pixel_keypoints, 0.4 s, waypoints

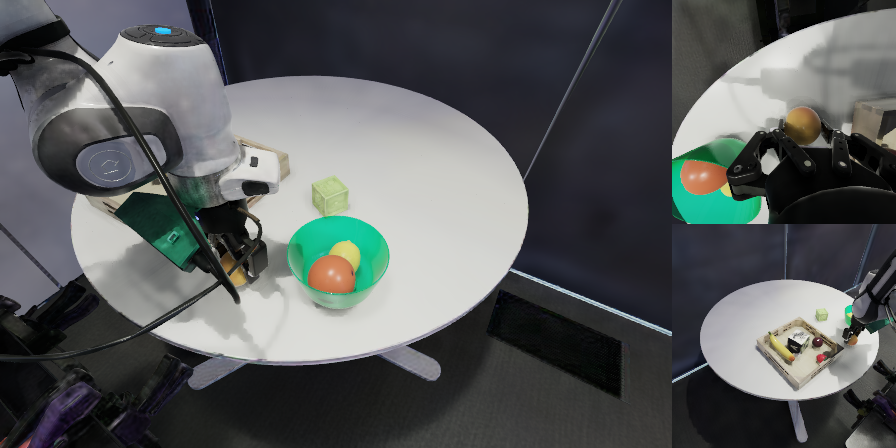R -158 70 548, -1 71 71, -78 -44 43, 65. Camera 463, 1 -71 -71

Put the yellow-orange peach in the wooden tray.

R383476478407567501393552462
